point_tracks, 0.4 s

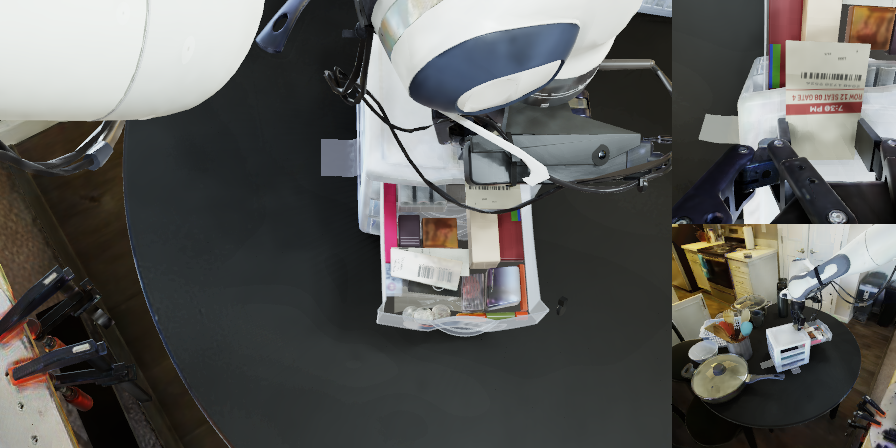R 149 -74 810, -4 32 95, -100 1 -4, 50. Camera 916, 0 -34 -94
0: (520.1, 88.3, 0.696)
1: (525.9, 147.2, 0.811)
2: (453.8, 147.5, 0.809)

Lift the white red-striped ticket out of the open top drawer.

0: (521.6, 84.8, 0.700)
1: (524.2, 144.9, 0.814)
2: (462.3, 144.6, 0.813)
